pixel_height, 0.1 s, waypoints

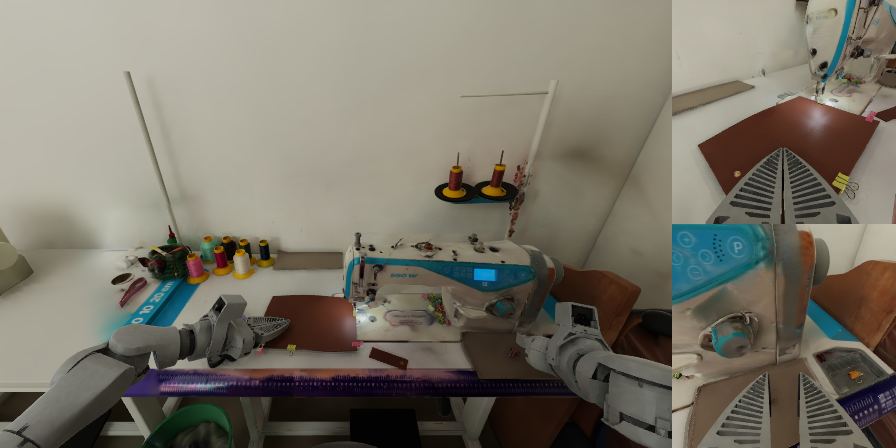R 449 517 435, 29 61 74, 94 -1 -35, 36. L -137 563 525, 66 44 60, 67 1 -74, 0. Base. Camera 583, 0 45 89, 100 0 0

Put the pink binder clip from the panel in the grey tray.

R530342062504505498502 L284326015500500500500 B499500500
